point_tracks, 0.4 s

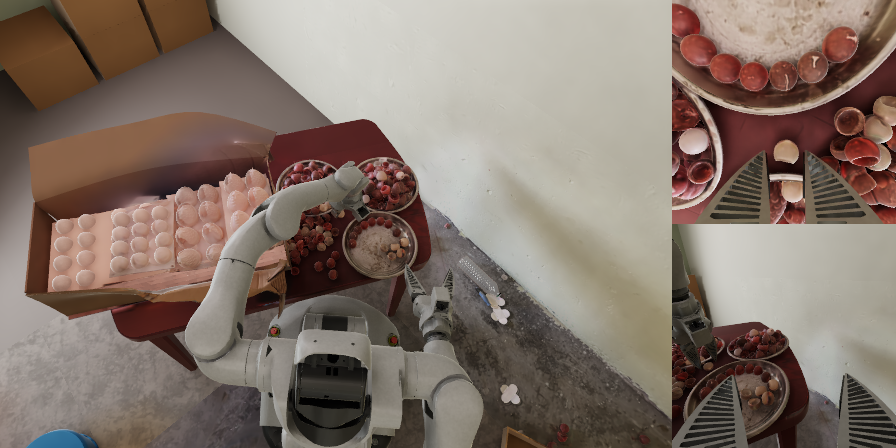R 276 138 1228, 8 -63 77, 100 9 -2, 119. L 18 -48 1519, -10 25 96, -76 61 -23, 40. Camera 1328, 2 -50 -87
0: (432.5, 301.6, 1.136)
1: (405.1, 268.0, 1.230)
2: (451.8, 272.5, 1.226)
10: (344.7, 201.2, 1.403)
11: (334.6, 215.9, 1.512)
12: (347.0, 206.0, 1.526)

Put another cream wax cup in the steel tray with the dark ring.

10: (344.5, 203.0, 1.415)
11: (334.8, 217.1, 1.524)
12: (346.2, 208.1, 1.537)
